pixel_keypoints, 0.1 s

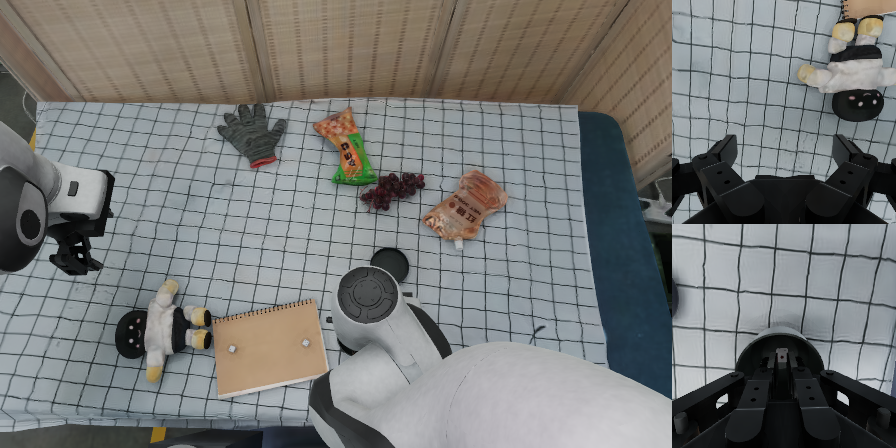R 43 207 791, 2 39 92, -1 92 -39, 9. L -394 27 725, 0 38 92, 1 92 -38, 85. Camera 874, 0 -38 -93

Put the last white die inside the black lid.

R524653517521658514521677518 L225480500261570499273479501
